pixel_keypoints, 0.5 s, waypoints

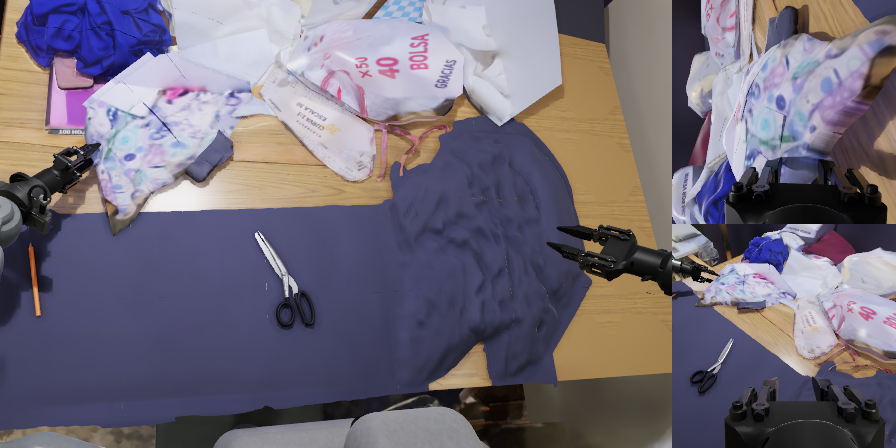R 395 24 952, -71 -27 65, 62 -67 40, 40. L -524 -155 1163, 32 -53 78, -47 63 62, 41. Camera 1222, 26 -30 -92

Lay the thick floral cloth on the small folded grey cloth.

R792551500712538499729502501 L204456480244431483249398479
